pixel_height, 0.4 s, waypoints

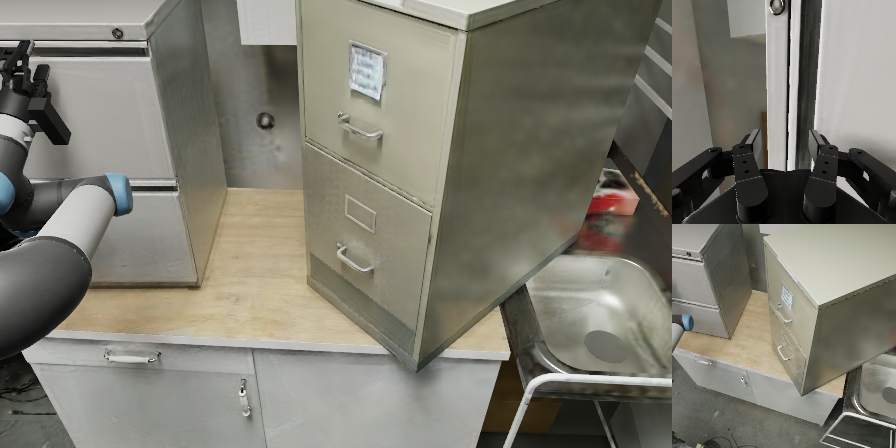R -538 345 931, -1 -40 92, 0 92 40, 50. Camera 976, 0 61 79, 100 0 0

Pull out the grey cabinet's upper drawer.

R037055636500500500501
